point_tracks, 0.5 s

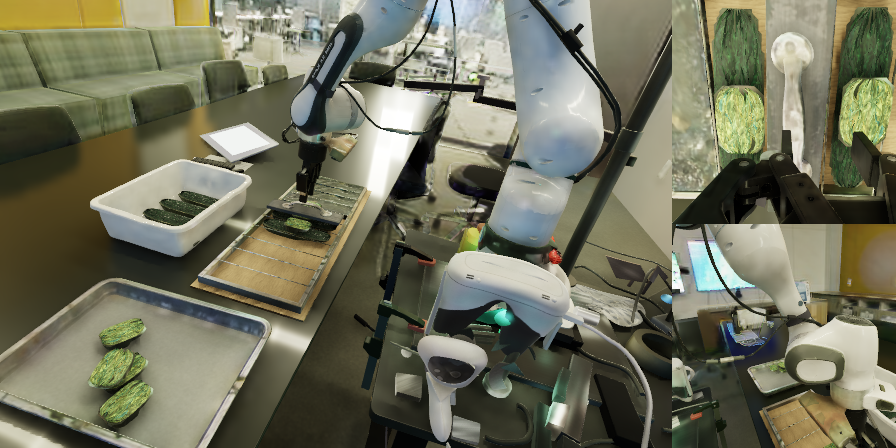R -83 -81 1063, -16 84 52, -29 46 -84, 48. Camera 586, 12 -86 -50
0: (311.9, 155.7, 1.001)
1: (310.6, 190.6, 1.092)
2: (302.2, 200.2, 1.035)

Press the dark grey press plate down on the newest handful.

0: (309.4, 162.7, 1.036)
1: (310.0, 196.8, 1.124)
2: (302.0, 206.0, 1.067)
